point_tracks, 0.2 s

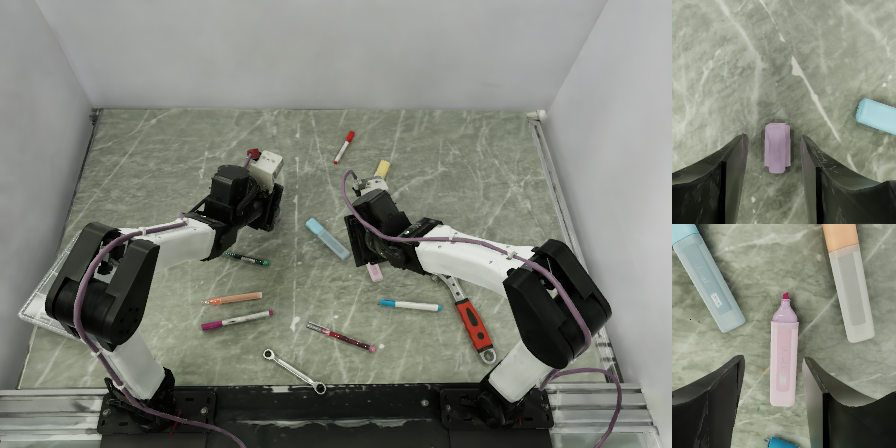R 67 50 1019, -23 -10 97, 95 -26 19, 45. L -144 -39 1055, 36 -35 87, 89 40 -21, 40. Camera 950, 3 -52 -85
0: (387.7, 258.0, 0.903)
1: (353.8, 252.3, 1.013)
2: (383.1, 243.9, 1.025)
10: (238.7, 225.5, 0.951)
11: (280.7, 211.3, 1.049)
12: (256.4, 200.4, 1.062)

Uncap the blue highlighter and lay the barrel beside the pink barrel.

0: (380.7, 238.2, 0.883)
1: (339.0, 234.3, 0.983)
2: (366.4, 221.0, 1.002)
10: (236.9, 223.7, 0.940)
11: (279.0, 211.6, 1.040)
12: (254.4, 200.6, 1.053)
